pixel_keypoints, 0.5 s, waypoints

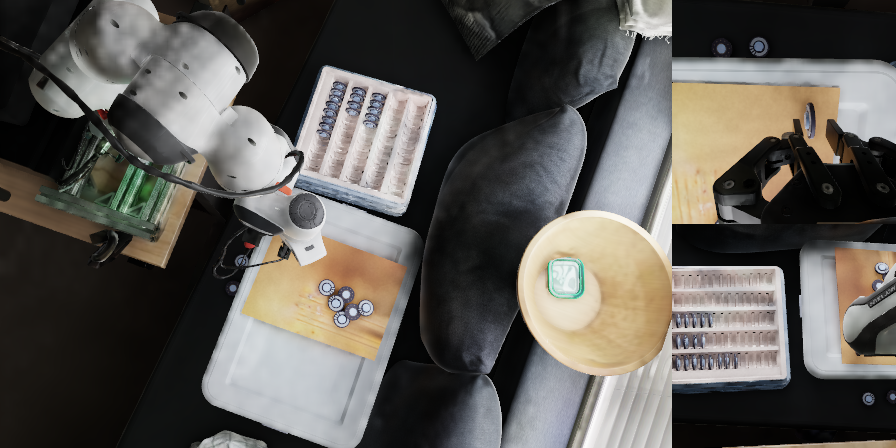R -115 30 1354, -17 15 97, 34 -92 20, 32. Camera 1200, 0 -22 -98

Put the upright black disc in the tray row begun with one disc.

R458508500452523502454513498
